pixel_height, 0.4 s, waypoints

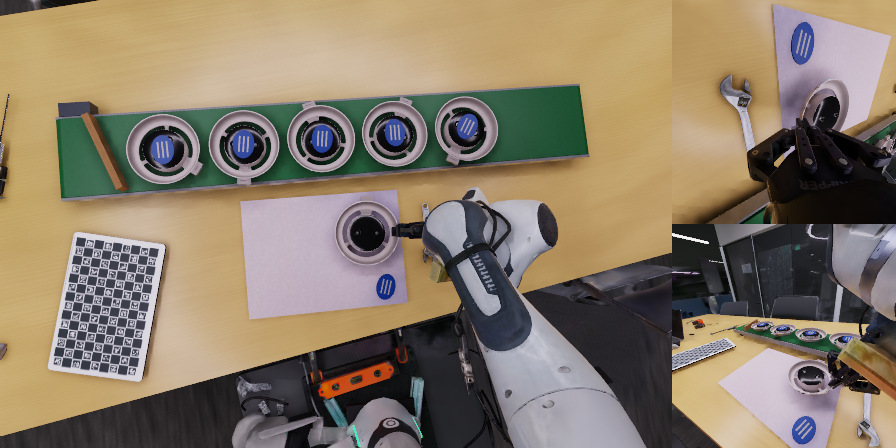R 223 850 33, -45 89 0, -89 -45 -1, 6. Camera 893, 9 99 6, 100 -9 0

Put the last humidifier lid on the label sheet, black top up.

R398232044500500500533
